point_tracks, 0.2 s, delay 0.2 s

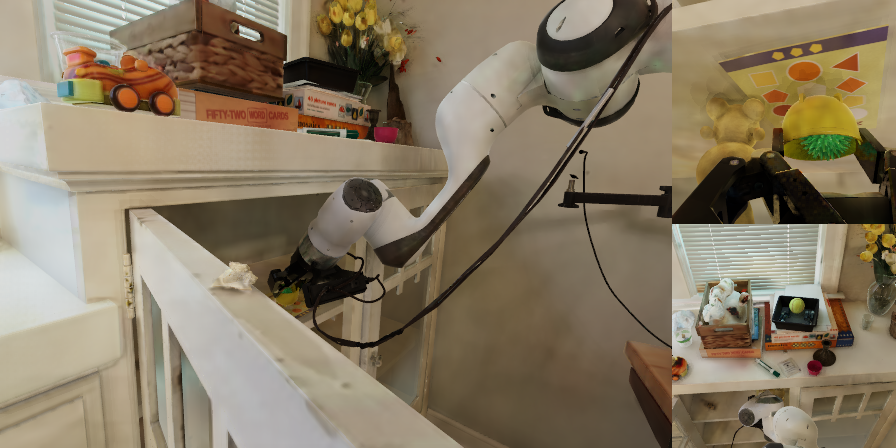R -112 149 804, -45 57 68, -79 10 -61, 56. Camera -33, 5 -98 -19
0: (308.1, 263.2, 0.722)
1: (301.2, 285.9, 0.827)
2: (272.3, 293.1, 0.781)

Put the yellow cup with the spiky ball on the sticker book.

0: (306.0, 267.0, 0.720)
1: (290.6, 292.8, 0.810)
2: (276.9, 296.1, 0.787)
